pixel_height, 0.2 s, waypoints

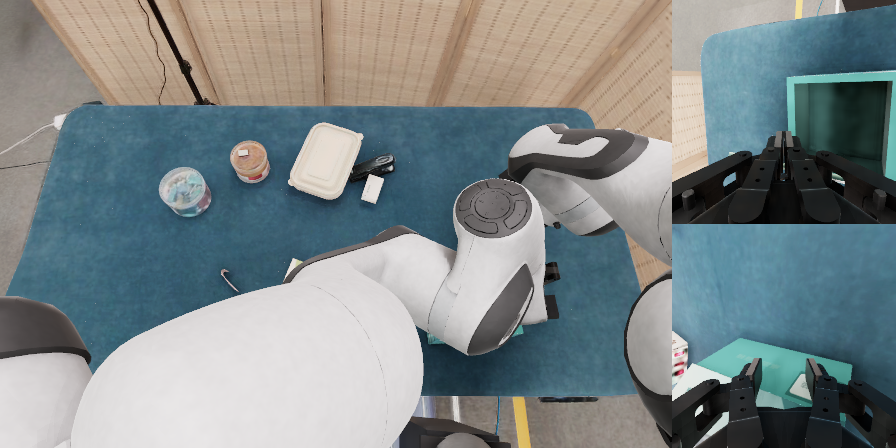R 305 775 263, -46 87 -19, 88 47 4, 40. L 302 632 143, 45 89 -4, -89 45 -1, 1. Camera 847, 1 93 37, 100 -1 0

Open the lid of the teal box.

R484232086500500500501 L509263227502498504499
